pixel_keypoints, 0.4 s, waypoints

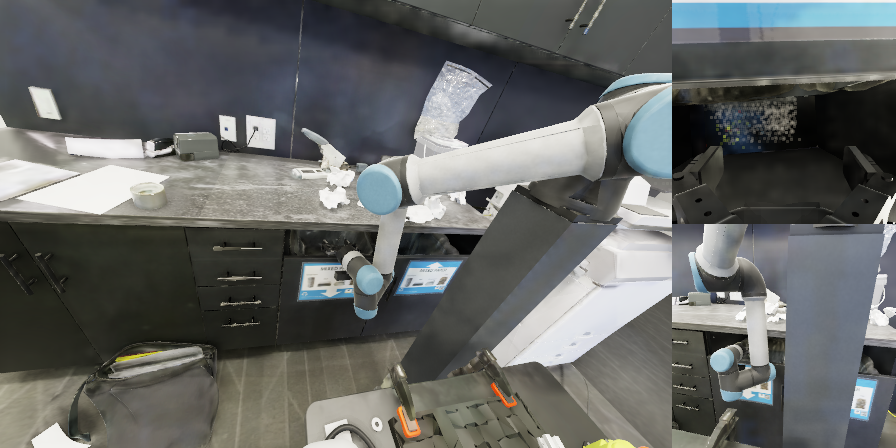R -3 73 936, -37 -34 86, -91 -2 -40, 85. Camera 431, 18 -83 -53

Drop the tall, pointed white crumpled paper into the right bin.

R539532316536529347511526358
